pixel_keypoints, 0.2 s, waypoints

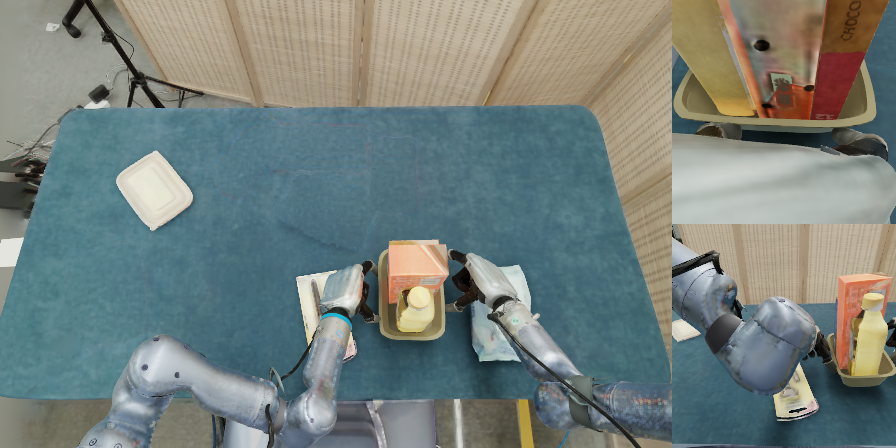R 212 125 787, -76 31 56, -5 -90 43, 81, tips -21 85 124, -40 156 130, -35 78 85, -49 75 73, -66 69 67. L 86 146 790, 69 35 63, 7 -90 42, 82, tips 0 83 126, 19 154 138, 23 79 99, 39 77 85, 54 69 73. Camera 849, -1 -37 -93

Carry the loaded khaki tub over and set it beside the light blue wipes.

R659578524604635520596568517 L510587517552577511549645515t500500500i500500500
